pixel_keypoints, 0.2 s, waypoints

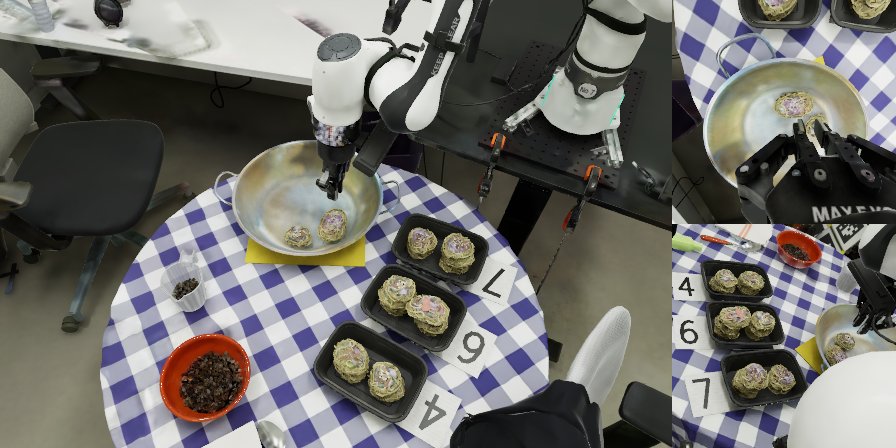R -3 -69 1057, -2 61 79, -44 70 -56, 20. Camera 958, 0 -60 -80

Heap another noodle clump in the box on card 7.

R503399525505440534493480509
